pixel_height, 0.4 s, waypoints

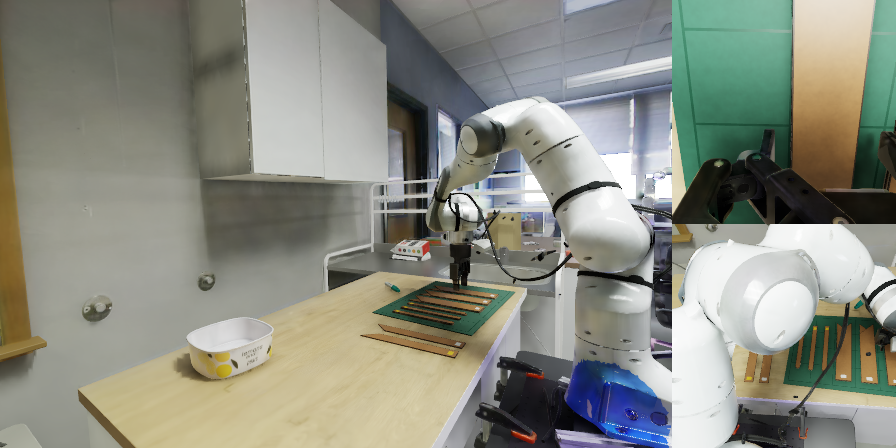R 453 338 1198, 0 100 0, -65 0 -76, 75. Camera 362, 0 7 100, 100 4 0

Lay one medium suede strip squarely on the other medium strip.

R457278071500500500472
